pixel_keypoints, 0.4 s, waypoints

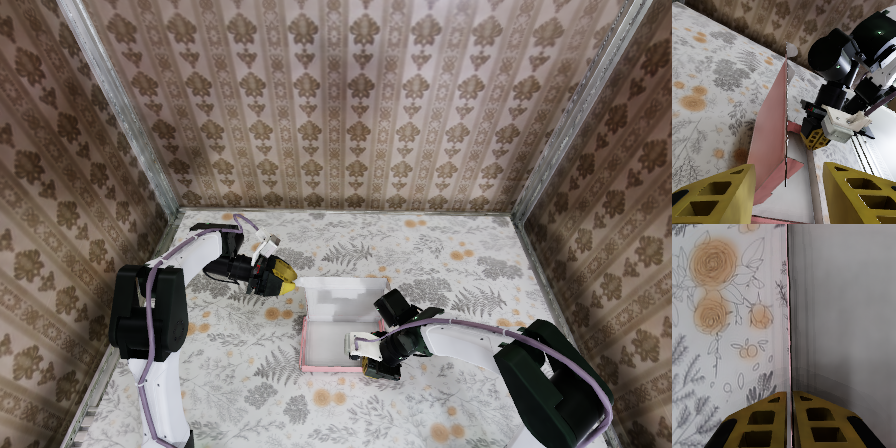R 72 337 818, -50 62 60, 2 -69 73, 1. L -103 131 806, 96 26 7, -1 31 -95, 36. Camera 856, 0 -67 -74

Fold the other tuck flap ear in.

R561683501531719504530710497 L407564502455592502458576502
